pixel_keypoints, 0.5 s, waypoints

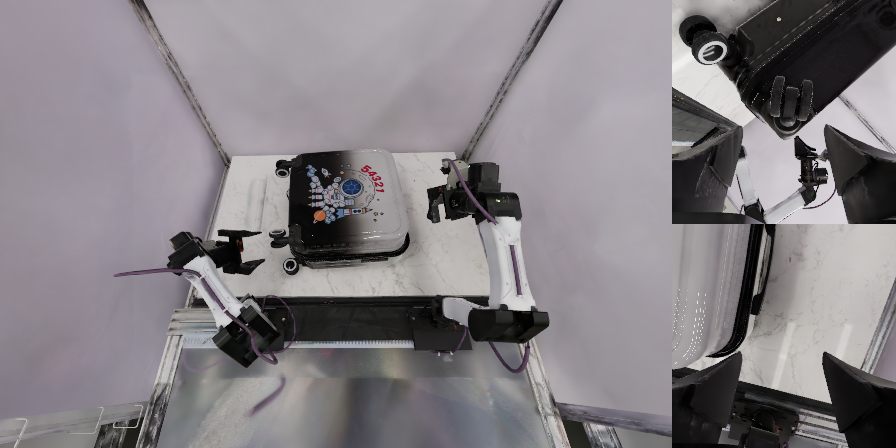R 326 -40 809, -15 -14 98, 96 -24 11, 83. L -245 72 824, 47 -19 86, -8 -98 -18, 83. Camera 963, -3 -50 -87

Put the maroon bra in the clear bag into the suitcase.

R630487500589487500622475501 L390551491420507490424559494
